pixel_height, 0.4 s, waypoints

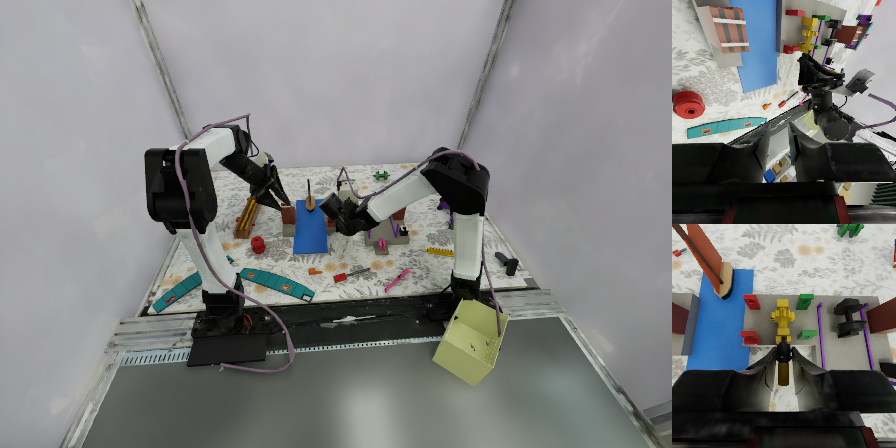R 35 645 697, -2 48 88, 100 -6 6, 23. L -157 522 647, 61 78 15, 77 -63 12, 30. Camera 707, 0 69 73, 100 0 0

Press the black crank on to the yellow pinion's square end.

R346221064501500500477 L282203185500500500501
